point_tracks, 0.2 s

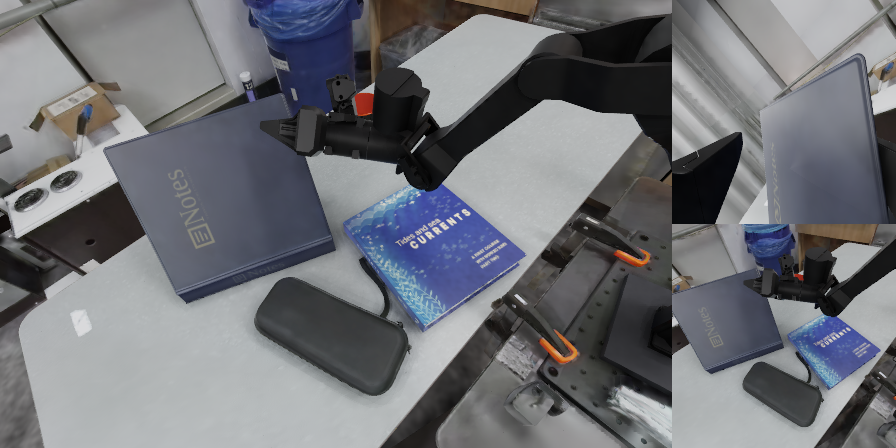R -90 -149 495, -97 -18 14, 18 -23 96, 77. Camera 516, -14 -59 -80
0: (353.7, 139.2, 0.478)
1: (265.9, 126.7, 0.449)
2: (288.3, 130.1, 0.542)

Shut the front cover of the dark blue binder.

0: (351.1, 138.5, 0.491)
1: (265.8, 124.4, 0.461)
2: (287.5, 130.2, 0.555)
